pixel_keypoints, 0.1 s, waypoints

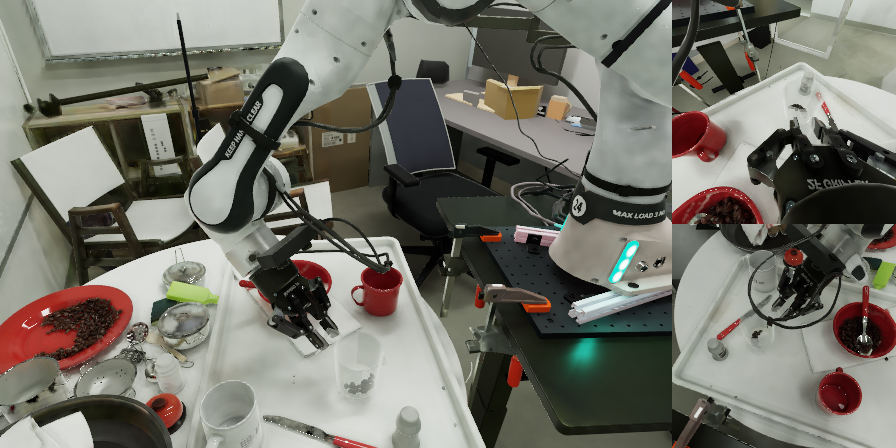R -17 193 688, 64 77 -2, -53 43 -73, 27. Camera 626, 0 -86 -51

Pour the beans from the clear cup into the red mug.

R457533494505608478499617506
